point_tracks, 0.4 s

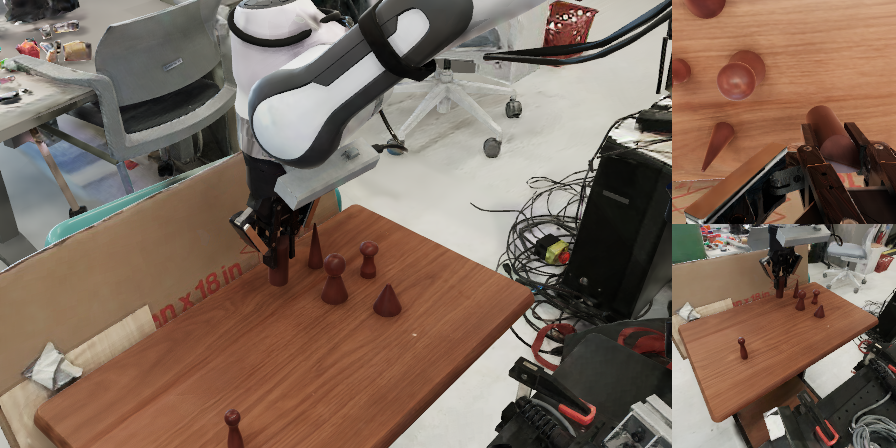R -75 39 985, -2 80 60, -69 42 -59, 27. Camera 703, 0 -81 -58
0: (276.3, 176.7, 0.913)
1: (291.9, 245.5, 0.998)
2: (265.5, 261.4, 0.971)

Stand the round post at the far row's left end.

0: (277.7, 169.6, 0.964)
1: (286.9, 240.8, 1.040)
2: (276.2, 247.1, 1.028)
